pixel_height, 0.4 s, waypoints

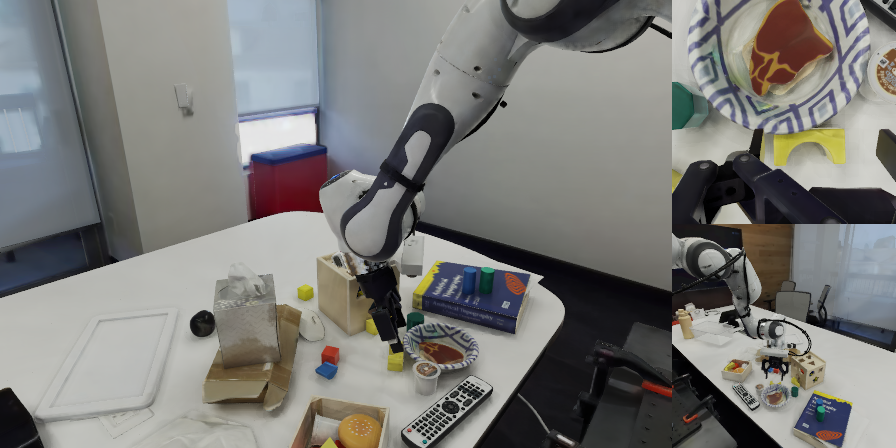R 115 537 753, 36 93 -8, -20 -1 -98, 81. Camera 599, -1 36 93, 100 2 0

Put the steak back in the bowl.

R398350030501501503501
